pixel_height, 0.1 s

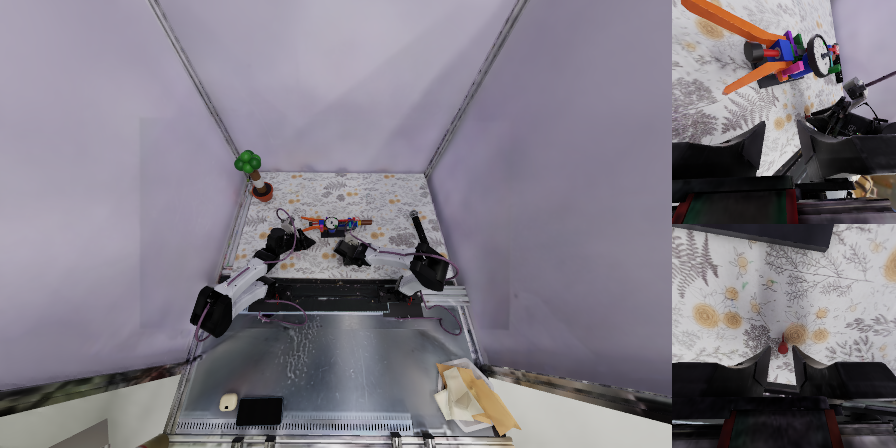R 72 942 343, -9 86 50, 99 0 17, 37. L -128 869 402, 64 45 62, 70 -68 -23, 50. Camera 972, 0 87 50, 100 0 0

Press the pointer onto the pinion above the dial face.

R350259024499499499499 L309242103500500500501
